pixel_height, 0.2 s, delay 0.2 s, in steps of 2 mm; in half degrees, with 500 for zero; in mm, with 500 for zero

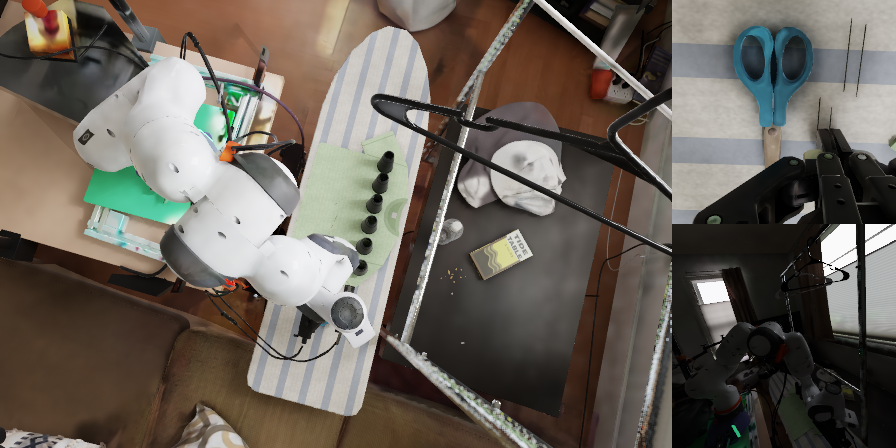R 24 1276 -39, 0 100 0, 23 0 97, 1. Camera 1425, 0 99 16, 100 0 0

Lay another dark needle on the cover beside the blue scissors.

R343307075500500501499
